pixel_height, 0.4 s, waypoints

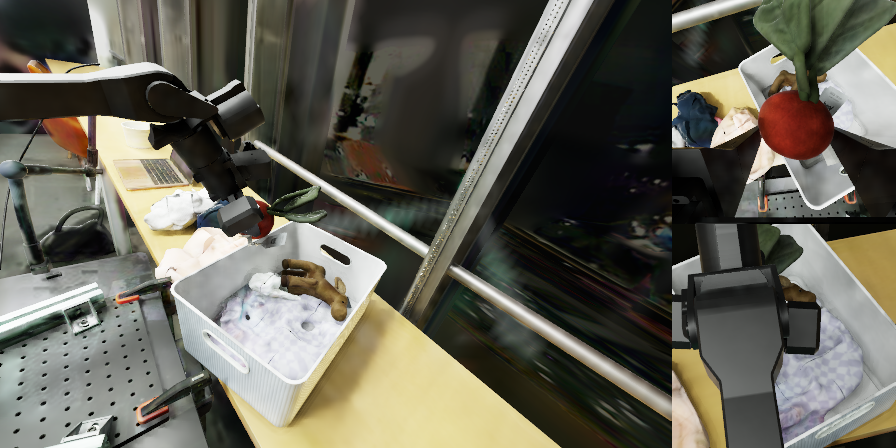R -107 275 449, 41 84 35, 51 10 -85, 70. Camera 545, 11 48 87, 98 -22 0

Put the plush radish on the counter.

R209185267499456493459
